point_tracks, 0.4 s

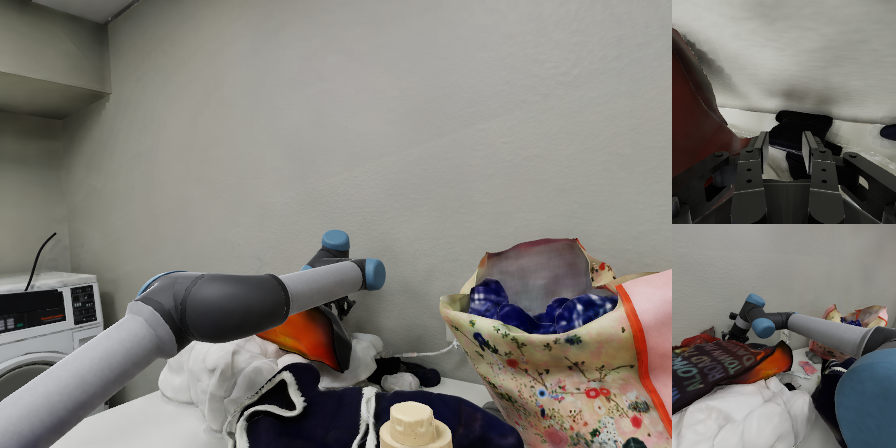R -5 280 1274, -2 82 57, 85 31 -43, 32. Camera 444, -6 -100 -1
0: (335.1, 285.7, 1.206)
1: (327.6, 310.8, 1.286)
2: (341.6, 317.6, 1.263)

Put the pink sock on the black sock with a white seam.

0: (335.5, 284.2, 1.205)
1: (327.5, 309.4, 1.285)
2: (342.6, 316.6, 1.261)
